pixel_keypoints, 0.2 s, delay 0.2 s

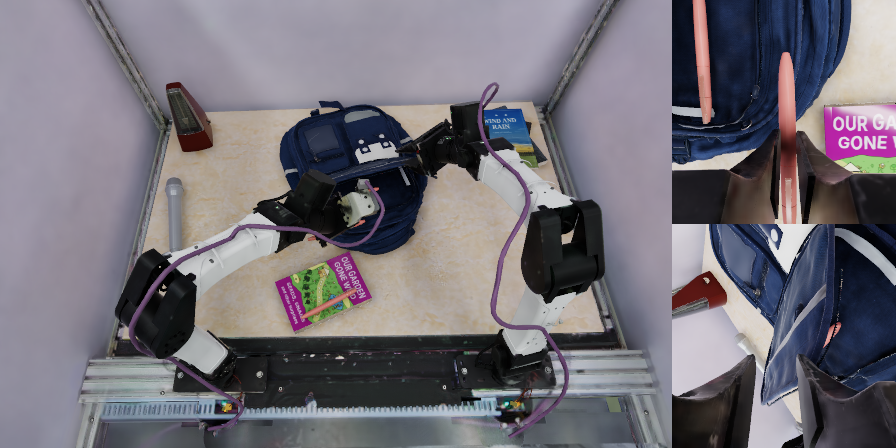R 163 -161 993, -45 -19 87, 43 81 40, 29. L 10 7 964, 59 0 80, 35 90 -27, 11. Camera 978, -4 -48 -88

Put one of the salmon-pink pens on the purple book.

R603402500564382499574414501 L459547492501545483498533482
